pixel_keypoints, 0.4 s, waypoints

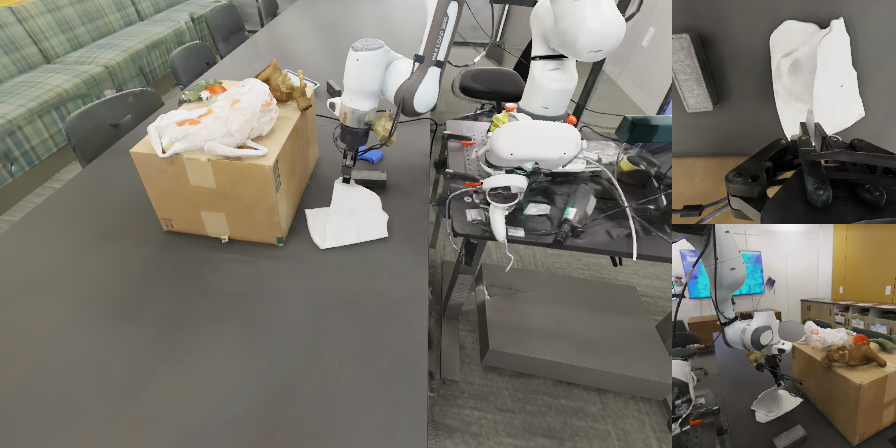R 30 -127 995, -12 74 66, -18 64 -75, 9. Camera 718, -1 -74 -67

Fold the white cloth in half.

R511387567509438558508444566
